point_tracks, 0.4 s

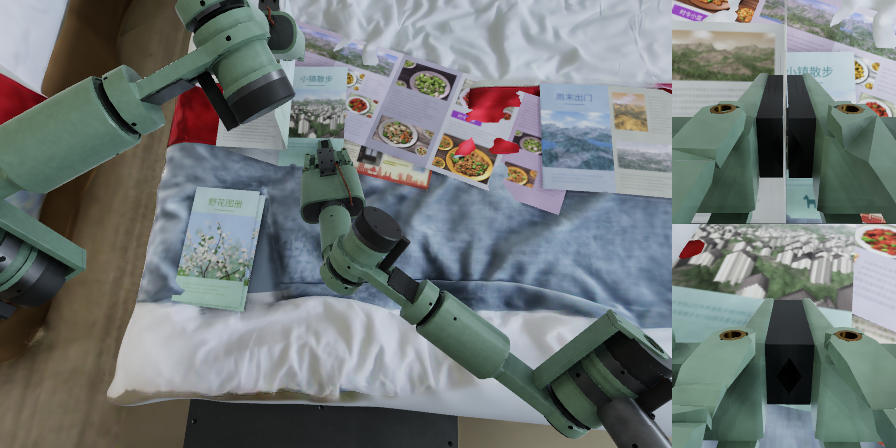R -20 -142 789, -8 -62 78, 99 -15 -1, 0. L -83 -271 661, 6 -28 96, 100 4 -5, 2. Camera 734, -6 -28 -96
0: (330.0, 183.5, 0.695)
1: (320.1, 149.5, 0.789)
2: (330.7, 147.9, 0.789)
10: (266.8, 41.4, 0.545)
11: (289.9, 52.3, 0.660)
12: (276.2, 52.0, 0.661)

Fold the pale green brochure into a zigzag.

0: (330.5, 183.1, 0.696)
1: (320.9, 149.9, 0.791)
2: (331.4, 148.4, 0.790)
10: (276.3, 51.7, 0.566)
11: (297.3, 60.4, 0.681)
12: (285.1, 60.4, 0.682)
